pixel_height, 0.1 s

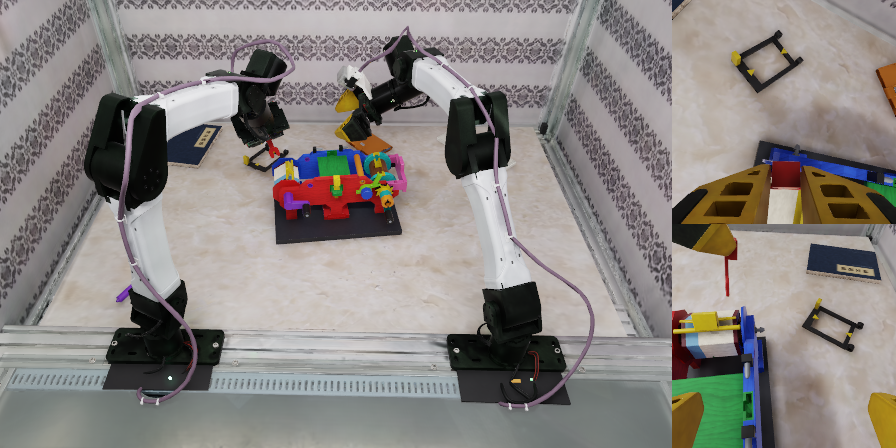R 10 634 1004, -85 52 3, 1 -3 100, 88. L -147 633 945, 2 76 64, 92 -26 28, 13. Camera 820, 0 69 73, 100 0 0

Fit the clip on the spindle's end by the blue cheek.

R340120186500500500499 L272127194515509507487
